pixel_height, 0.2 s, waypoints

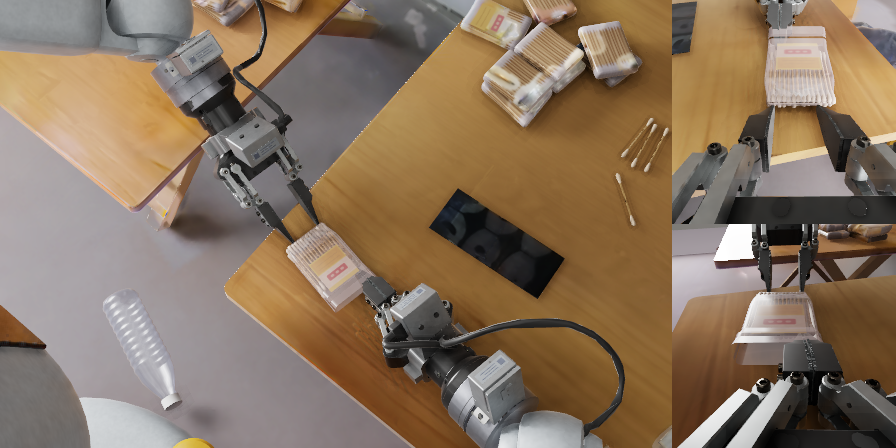R 27 965 337, -60 29 74, 78 0 63, 2. L -41 966 397, 56 49 -67, -77 0 -64, 36. Camera 974, 0 92 38, 100 0 0

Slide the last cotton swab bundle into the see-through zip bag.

R360275010500500500499 L300226008500500500499
